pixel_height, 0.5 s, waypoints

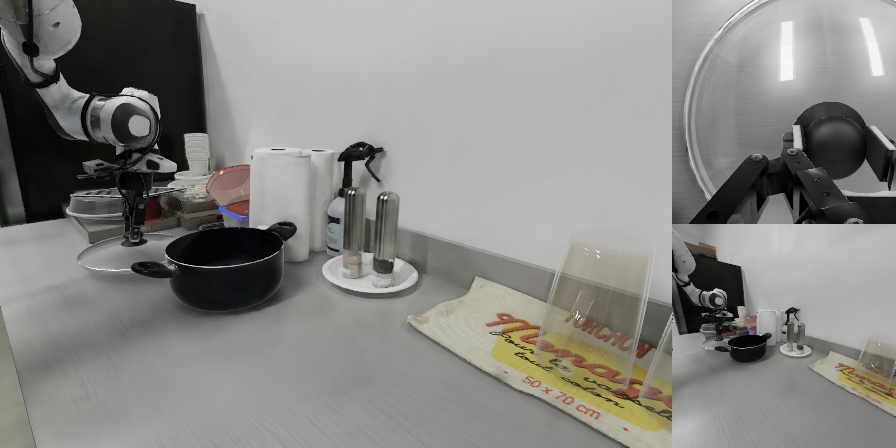R -496 317 894, -14 98 -12, -65 0 76, 47. Camera 395, 1 29 96, 100 -3 0

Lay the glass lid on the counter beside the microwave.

R136244051501502498460
